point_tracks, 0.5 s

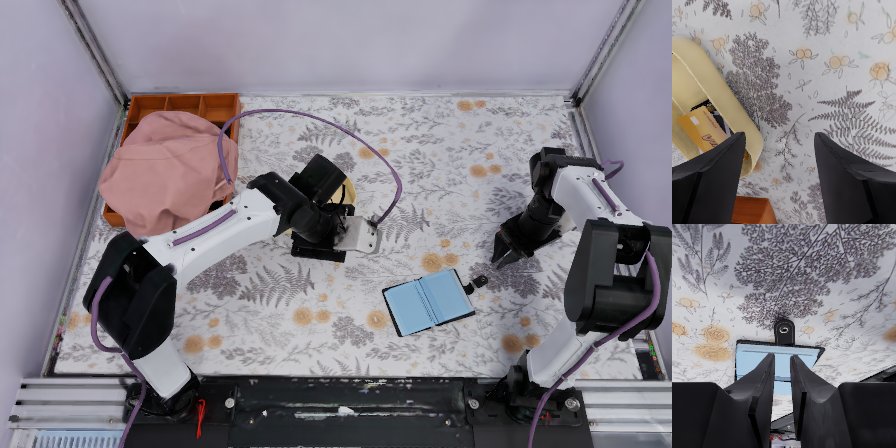R 324 70 988, -6 55 83, 49 74 -46, 13. L -30 30 967, 38 31 87, -20 95 -25, 51. Camera 964, -2 -50 -87
0: (524.2, 226.3, 0.888)
1: (496.5, 253.5, 0.996)
2: (507.2, 266.4, 0.981)
10: (291.6, 219.8, 0.862)
11: (316.6, 257.5, 0.958)
12: (324.1, 221.7, 0.976)

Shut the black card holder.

0: (524.2, 226.3, 0.889)
1: (496.5, 253.4, 0.996)
2: (507.2, 266.4, 0.981)
10: (305.9, 265.9, 0.854)
11: (340.8, 286.3, 0.953)
12: (354.9, 252.4, 0.943)
